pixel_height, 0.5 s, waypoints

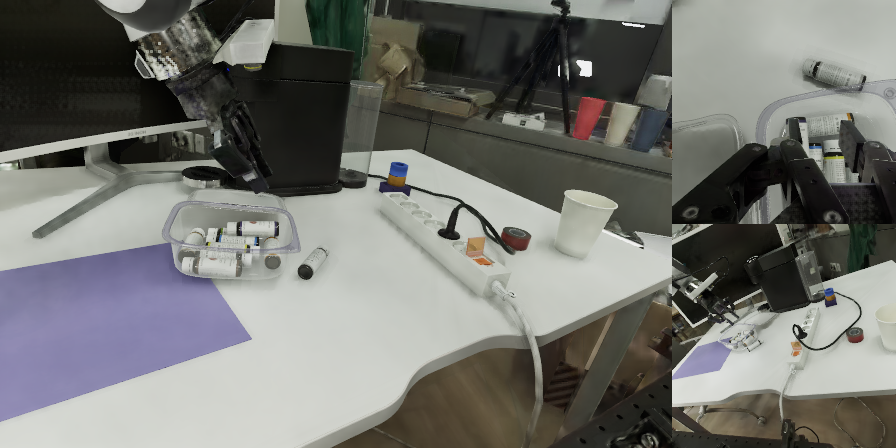R -82 204 572, 50 85 18, 4 19 -98, 35. Camera 335, 5 42 91, 99 -12 0

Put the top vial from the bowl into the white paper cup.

R233185110495490491501
